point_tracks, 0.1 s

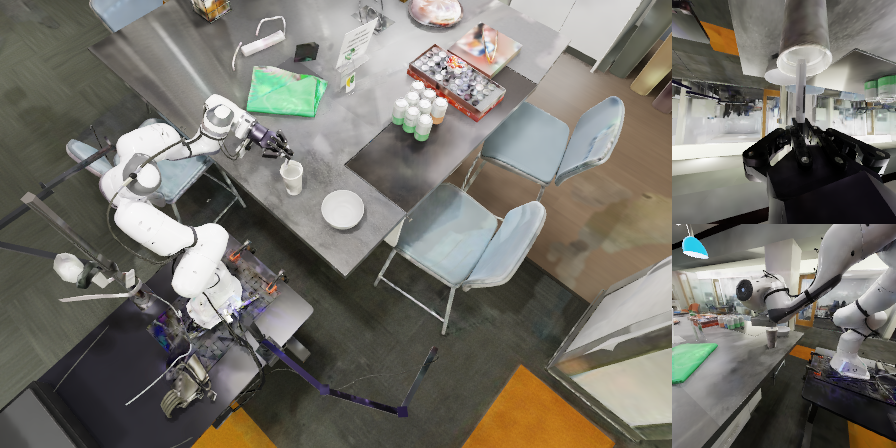R -176 -261 1621, 83 54 16, 43 -79 43, 16. Camera 1578, 0 -45 -89
0: (262.1, 136.5, 1.602)
1: (287.1, 158.2, 1.613)
2: (291.7, 151.2, 1.629)

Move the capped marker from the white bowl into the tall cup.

0: (266.2, 147.5, 1.661)
1: (291.5, 166.4, 1.674)
2: (293.9, 162.6, 1.682)
